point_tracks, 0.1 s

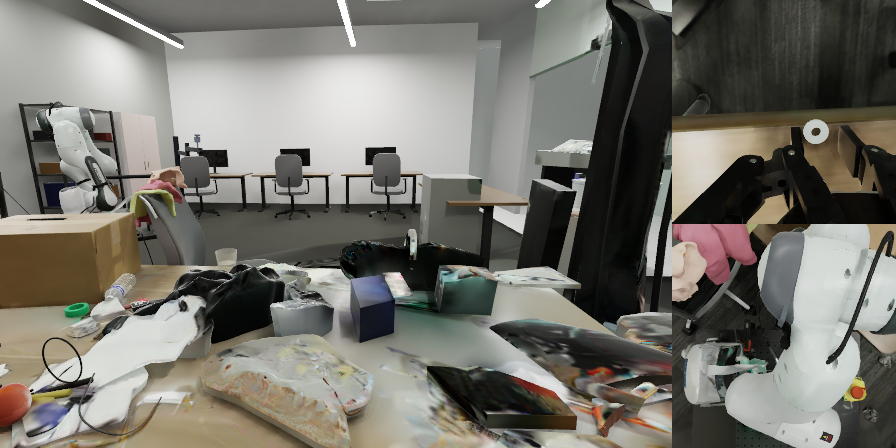R -1162 174 1627, 10 98 18, 99 -8 -8, 28. Camera 540, 0 -98 -22
0: (81.1, 236.2, 1.606)
1: (82.0, 261.7, 1.629)
2: (91.7, 260.9, 1.625)

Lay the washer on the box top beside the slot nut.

0: (81.2, 236.3, 1.609)
1: (84.8, 261.4, 1.631)
2: (88.9, 261.1, 1.630)
